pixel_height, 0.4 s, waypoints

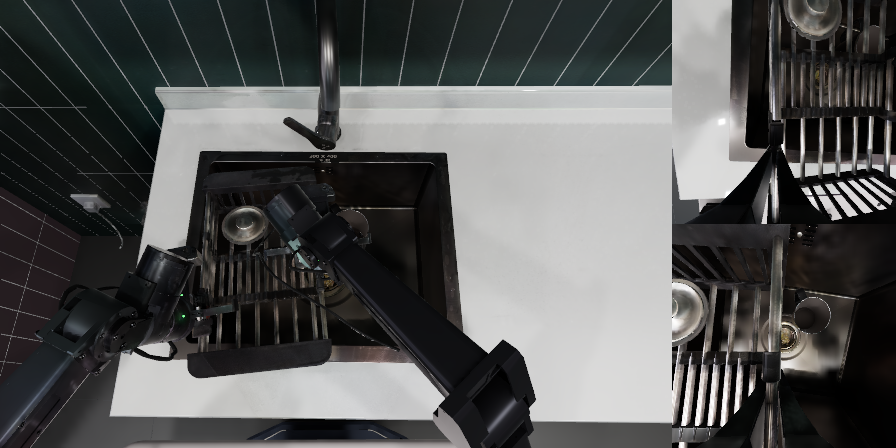R -43 731 248, -6 94 34, 99 2 12, 10. L -223 690 118, 11 97 22, 98 -14 13, 8. Camera 758, -1 93 37, 100 1 0

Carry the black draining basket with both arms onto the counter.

R365243077528510504490 L246315094526509503492
